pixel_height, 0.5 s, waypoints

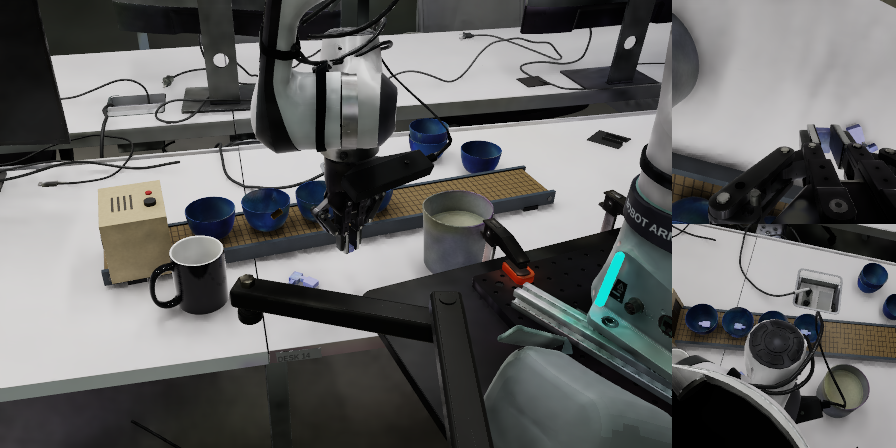R 19 585 856, 0 100 1, -83 1 -56, 16. Camera 667, 0 54 84, 100 0 0

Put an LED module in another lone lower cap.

R450188147499484500484
